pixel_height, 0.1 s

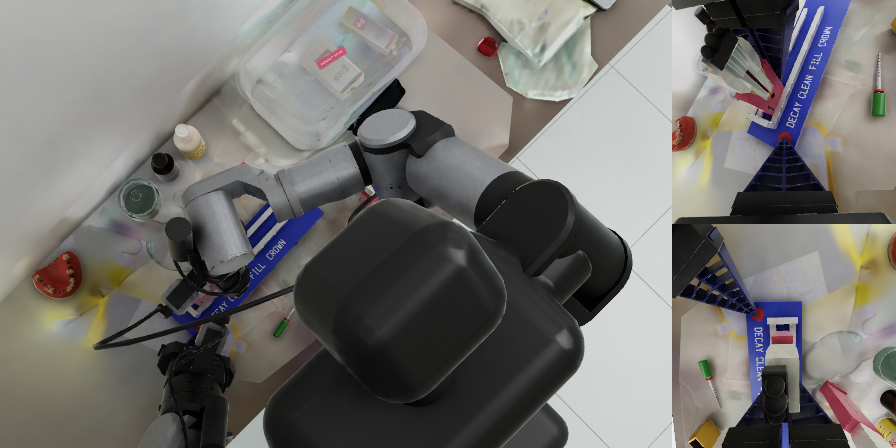R -201 1393 179, -17 97 -19, -75 0 67, 7. L -225 1411 88, -3 73 68, 91 30 -28, 0. Camera 1439, 0 98 19, 100 0 0

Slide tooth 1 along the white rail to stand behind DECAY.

R213279046500500500501 L202334025499500500500
